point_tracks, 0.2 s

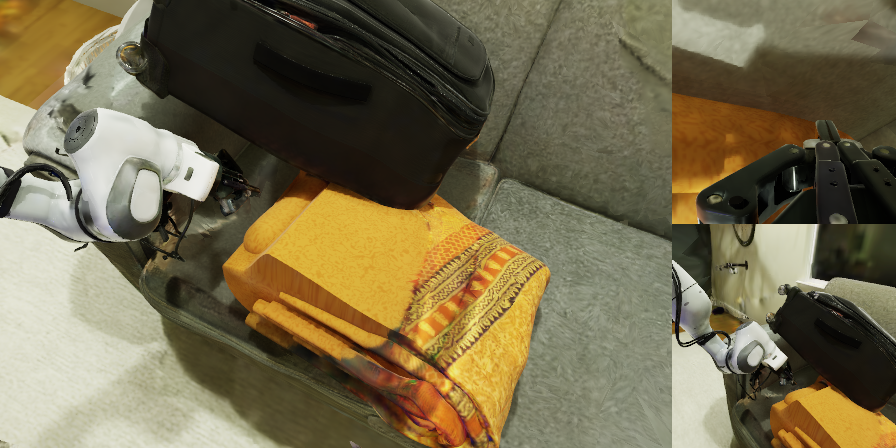R -160 -62 933, 52 17 84, -23 -91 34, 0. Camera 840, 0 -52 -85
0: (205.1, 175.2, 0.833)
1: (252.8, 196.1, 0.930)
2: (250.9, 186.8, 0.936)

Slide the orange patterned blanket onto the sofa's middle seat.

0: (214.1, 177.7, 0.844)
1: (259.6, 199.3, 0.941)
2: (258.0, 190.0, 0.948)
